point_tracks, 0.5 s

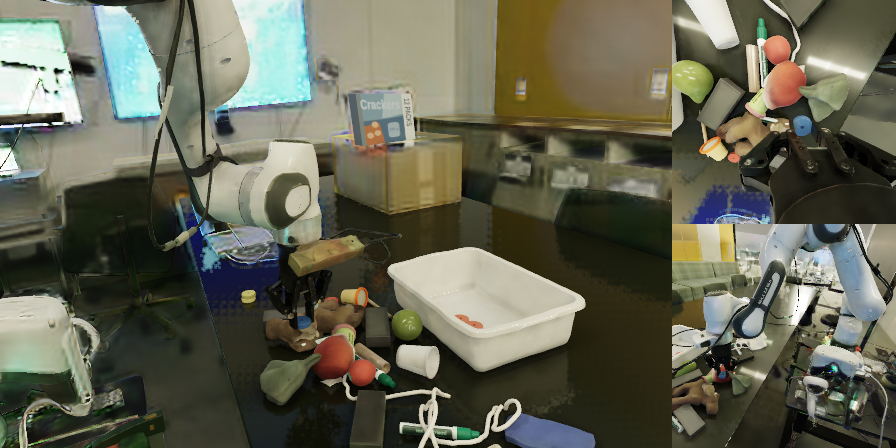R -67 185 862, 2 94 35, -80 23 -56, 34. Camera 528, -7 -95 -30
0: (298.5, 262.8, 0.821)
1: (313.2, 314.1, 0.877)
2: (289.9, 323.7, 0.847)

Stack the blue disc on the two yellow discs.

0: (299.0, 260.5, 0.825)
1: (306.5, 314.7, 0.872)
2: (297.8, 318.2, 0.861)
